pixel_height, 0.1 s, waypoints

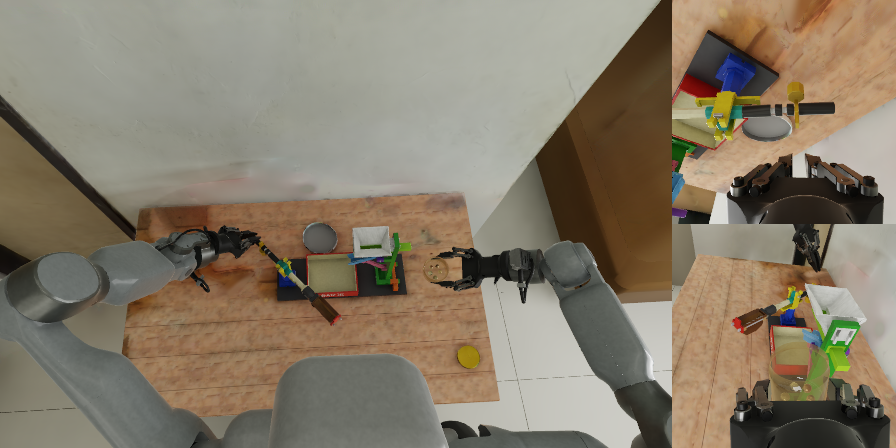R 251 1019 374, -77 62 16, 4 -21 98, 60. L -218 1091 501, 50 72 49, -70 0 72, 16. Camera 1272, 0 90 44, 100 0 0

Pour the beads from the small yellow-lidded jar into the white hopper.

R418243305506481492459 L257236180501499499501
